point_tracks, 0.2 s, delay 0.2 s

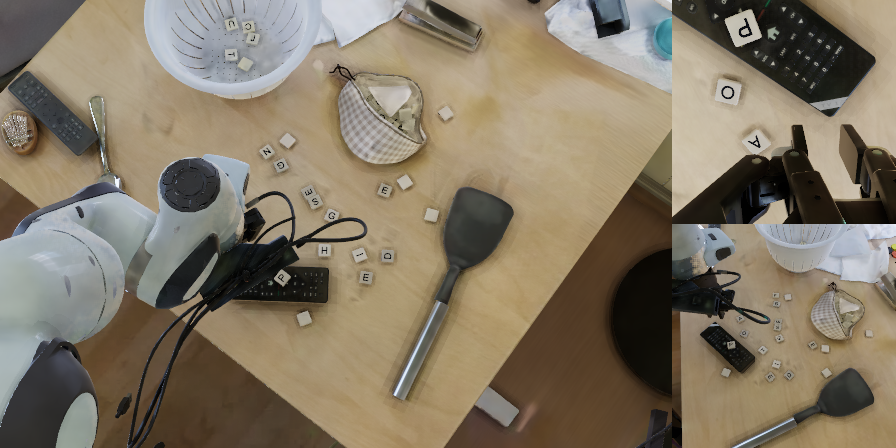R -161 42 1390, 1 25 97, -85 51 -12, 28. Camera 1421, 0 -26 -97
0: (216.8, 232.8, 1.274)
1: (241.7, 243.9, 1.393)
2: (213.7, 260.6, 1.388)

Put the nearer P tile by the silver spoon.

0: (272.3, 254.8, 1.271)
1: (289.5, 260.1, 1.392)
2: (266.6, 286.6, 1.382)
